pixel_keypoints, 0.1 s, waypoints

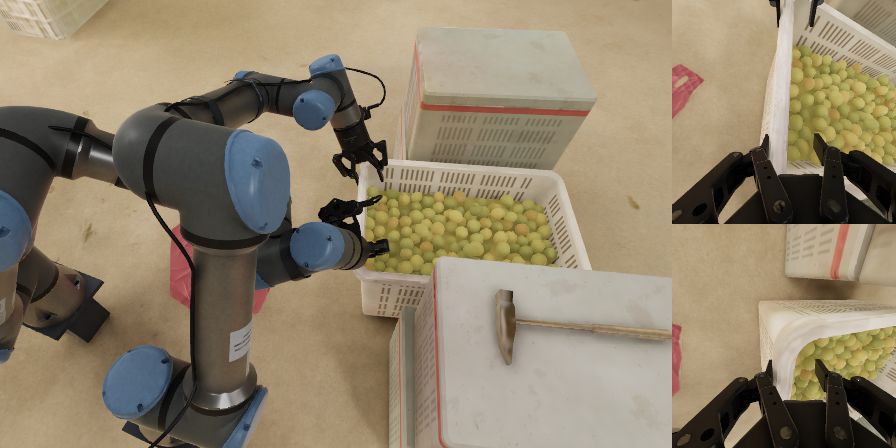R 89 -113 1048, 37 75 55, 92 -22 -32, 56. L 70 66 913, 34 10 94, 93 -21 -31, 58. Camera 1073, 0 -57 -82

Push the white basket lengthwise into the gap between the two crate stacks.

R518374495519440497550428494 L513539499545536498516546498
